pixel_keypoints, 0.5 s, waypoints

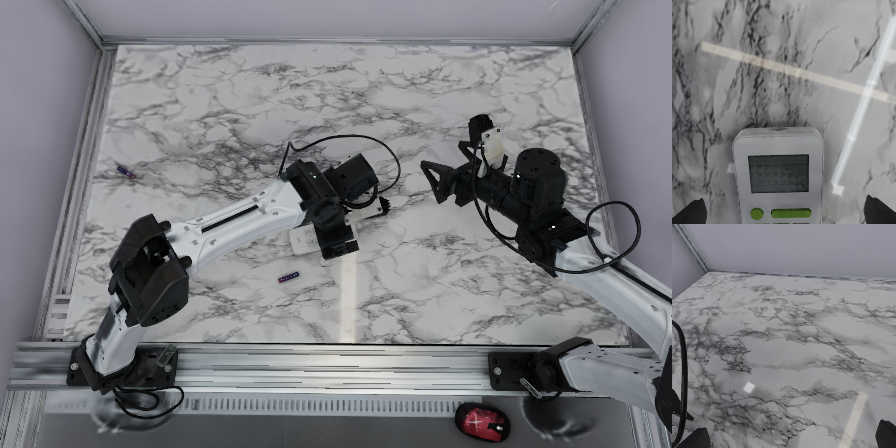R 197 -120 768, -59 -56 58, 81 -42 41, 95. L 3 8 859, 17 25 95, 26 92 -29, 89. Camera 863, 0 -30 -95

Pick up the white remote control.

R662452501586417501630384501 L489484530507543527494474525
